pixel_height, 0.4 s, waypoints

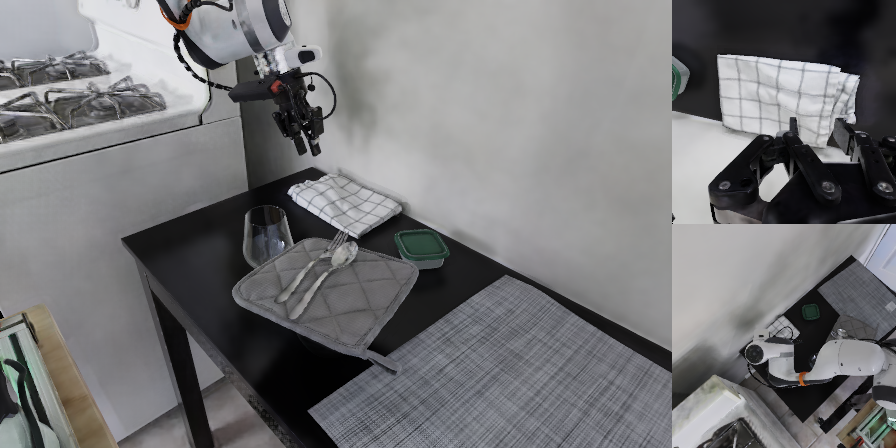R -51 387 881, 31 95 -8, -68 28 68, 40. Camera 510, 1 55 84, 100 -2 0

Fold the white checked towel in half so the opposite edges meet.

R320155088498502491495
